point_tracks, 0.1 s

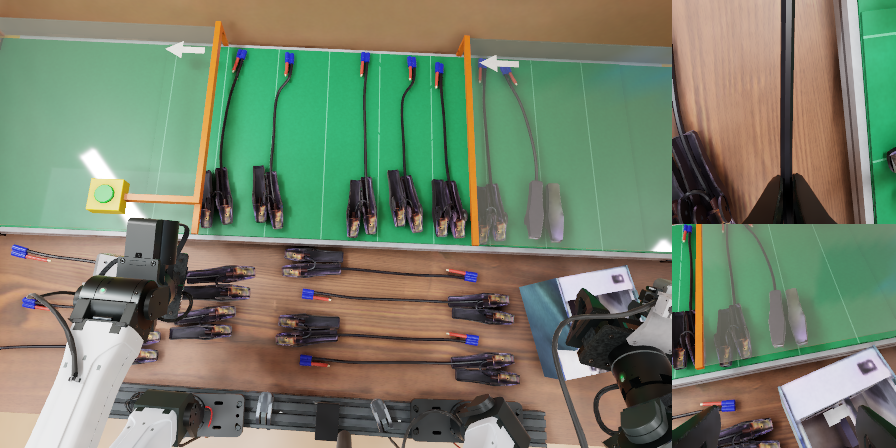R 364 107 575, 17 -56 81, 97 23 -4, 67. L -286 90 735, -24 0 97, 17 -98 4, 6. Camera 858, 2 -25 -97
0: (645.9, 381.0, 0.477)
1: (576.6, 296.2, 0.577)
2: (641.5, 311.8, 0.573)
10: (156.2, 286.6, 0.618)
11: (169.6, 268.9, 0.735)
12: (166.8, 284.1, 0.734)

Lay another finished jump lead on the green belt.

0: (645.9, 381.1, 0.478)
1: (576.7, 296.2, 0.577)
2: (641.5, 311.7, 0.573)
10: (177.6, 278.2, 0.579)
11: (183.9, 254.7, 0.693)
12: (180.4, 266.6, 0.693)
